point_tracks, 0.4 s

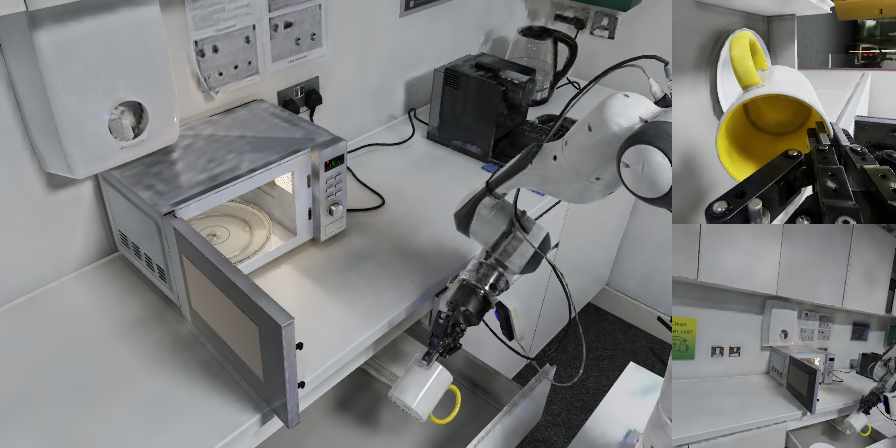R 167 255 1122, -61 73 -32, -32 -59 -74, 6. Camera 879, 0 -81 -58
0: (462.7, 312.4, 1.161)
1: (428.7, 365.9, 1.132)
2: (425.7, 359.9, 1.113)

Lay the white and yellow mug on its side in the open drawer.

0: (449.6, 363.5, 1.194)
1: (411.6, 412.6, 1.161)
2: (409.9, 408.3, 1.147)
